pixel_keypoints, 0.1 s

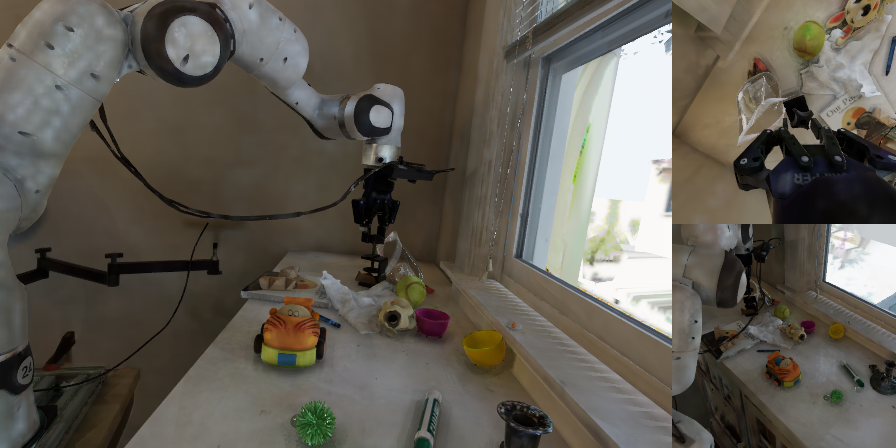R 90 33 909, -8 99 14, -78 3 -63, 46. Camera 266, 8 -99 -14

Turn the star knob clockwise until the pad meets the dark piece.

R542448497546522496529524497
